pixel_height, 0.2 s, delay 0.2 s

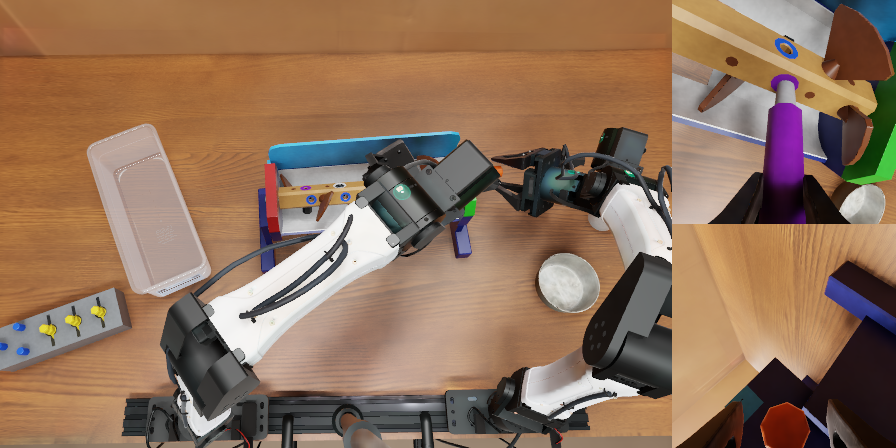R 289 770 370, -68 55 49, 6 71 -70, 45. L 134 682 265, 22 90 38, 83 -38 41, 19. Camera 917, 1 94 33, 100 -1 0

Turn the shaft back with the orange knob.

R499172146500500500497 L422208231501500501486
